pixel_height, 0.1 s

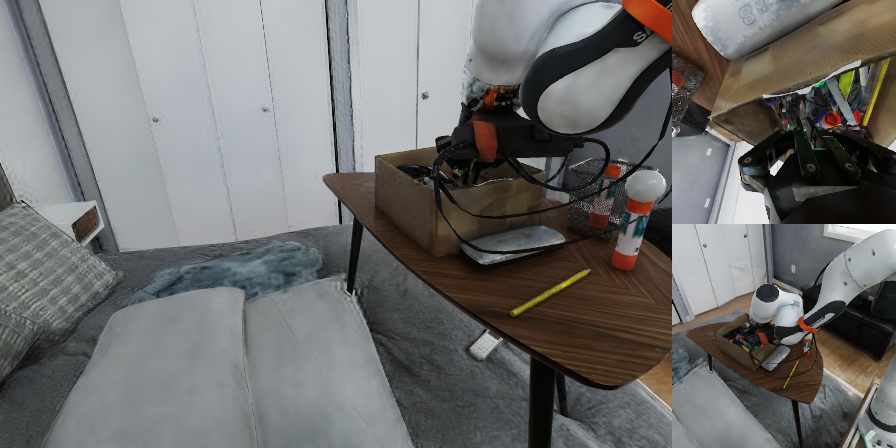R 219 228 663, 5 86 51, -100 1 8, 12. Camera 319, -2 42 91, 100 5 0

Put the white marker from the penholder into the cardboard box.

R468178089502498501488
